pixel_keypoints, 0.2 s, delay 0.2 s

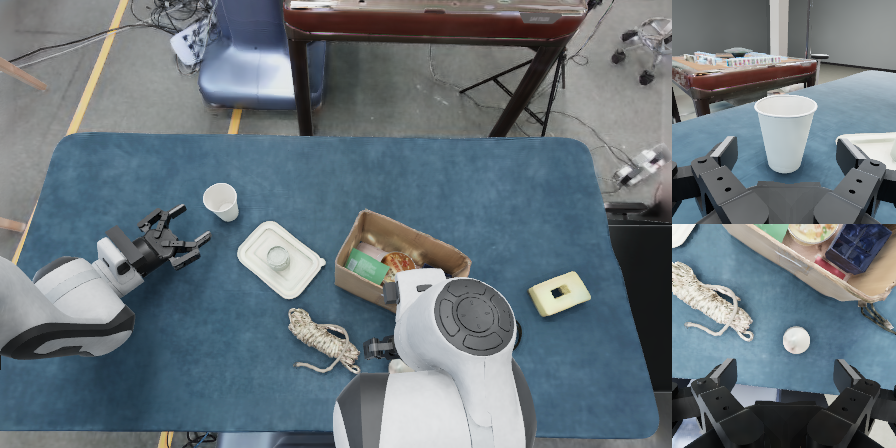R 116 208 637, -1 39 92, 100 -8 5, 85. L -315 -6 860, 69 -58 44, 71 65 -26, 85. Camera 870, 1 -39 -92

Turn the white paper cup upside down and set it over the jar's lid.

R585673500536690499601681500 L327529521389505519359459520
